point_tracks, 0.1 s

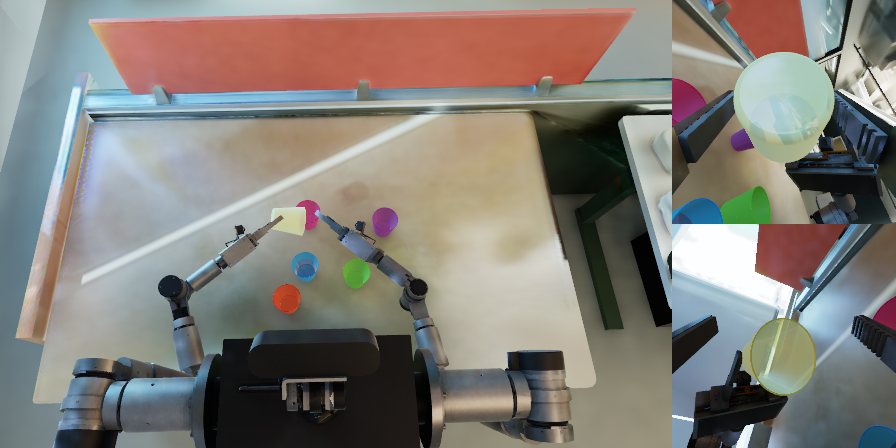R -30 -17 1232, -76 -59 27, 25 12 96, 92. L -160 -9 1231, 75 -60 26, 28 -6 -96, 62. Camera 1367, 1 -38 -92
0: (359.7, 244.2, 1.200)
1: (319.1, 214.6, 1.178)
2: (330.3, 220.2, 1.286)
10: (240.3, 248.1, 1.200)
11: (278.9, 219.5, 1.191)
12: (274.2, 221.6, 1.270)

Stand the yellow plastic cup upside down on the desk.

0: (357.2, 234.4, 1.194)
1: (311.9, 211.4, 1.191)
2: (331.4, 213.3, 1.292)
10: (231.9, 240.7, 1.186)
11: (273.0, 215.0, 1.207)
12: (263.6, 216.6, 1.268)
